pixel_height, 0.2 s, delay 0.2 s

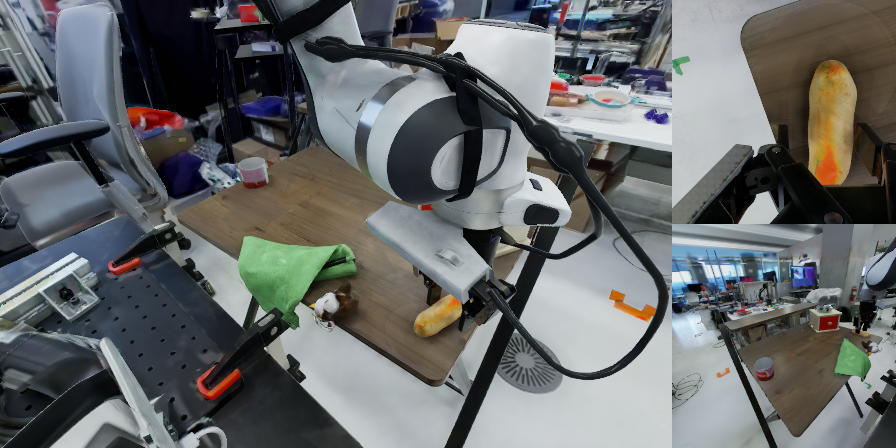R 133 387 318, 0 100 -1, -56 1 83, 52. Camera 408, -4 59 81, 100 6 0

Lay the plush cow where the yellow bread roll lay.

R450305031500500500499
